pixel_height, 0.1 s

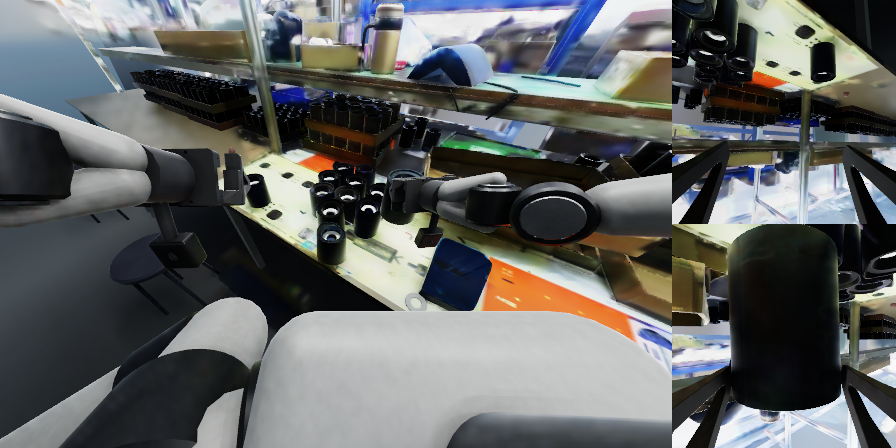R 173 266 367, -10 48 87, -99 0 -11, 86. L -194 176 260, -2 63 78, -100 0 -2, 89. Base. Camera 537, 0 72 69, 100 1 0

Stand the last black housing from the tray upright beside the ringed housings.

R401199254500493501461 B500500500
